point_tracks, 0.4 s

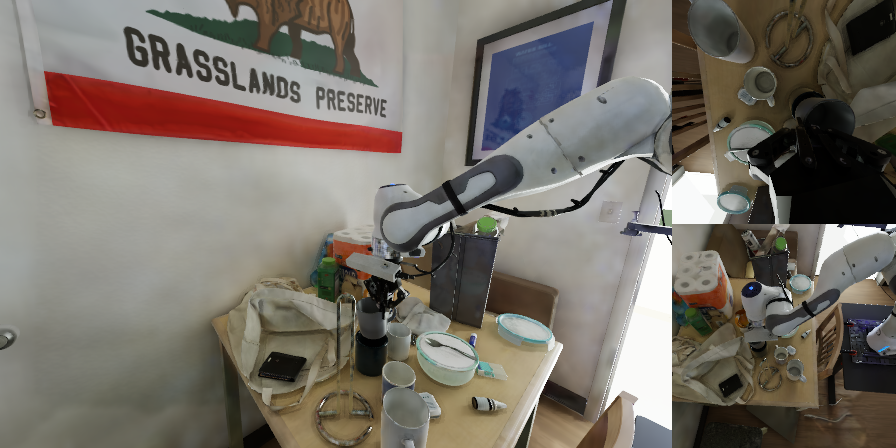R 131 243 681, -2 98 20, -73 -15 67, 6. Camera 563, 2 -98 -20
0: (386.6, 271.9, 0.657)
1: (388.1, 315.2, 0.673)
2: (379.9, 311.5, 0.690)

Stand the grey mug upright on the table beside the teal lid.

0: (396.4, 268.7, 0.660)
1: (396.7, 311.5, 0.678)
2: (390.1, 308.7, 0.691)
